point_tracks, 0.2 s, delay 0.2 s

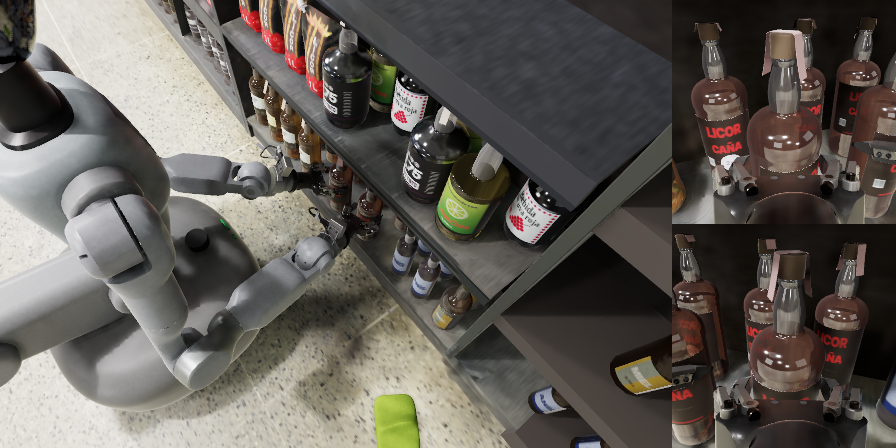R 105 -43 1255, 54 -42 73, 80 51 -30, 75. L 25 -135 1307, 86 -4 51, 32 82 -47, 75. Camera 1302, 0 -50 -87
0: (350.4, 226.9, 1.167)
1: (358.0, 202.0, 1.269)
2: (384.1, 217.9, 1.240)
10: (310.0, 180.5, 1.245)
11: (349.2, 192.8, 1.285)
12: (339.2, 169.5, 1.329)

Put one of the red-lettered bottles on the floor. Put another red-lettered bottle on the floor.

0: (348.3, 226.0, 1.153)
1: (361.9, 204.3, 1.248)
2: (376.9, 213.5, 1.232)
10: (306.7, 179.5, 1.232)
11: (344.1, 186.7, 1.281)
12: (338.5, 173.4, 1.306)
